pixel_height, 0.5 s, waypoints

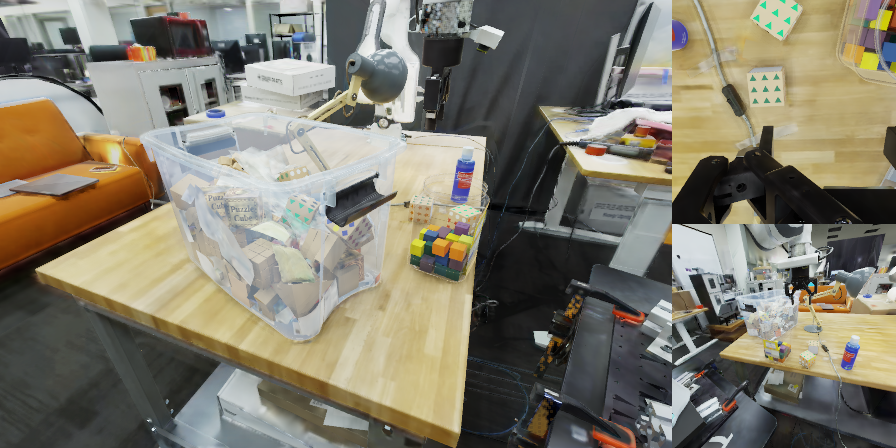R 210 159 720, 3 100 4, -43 5 -90, 78. Camera 433, -1 49 87, 100 2 0

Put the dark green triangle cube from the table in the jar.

R427157176495492504501
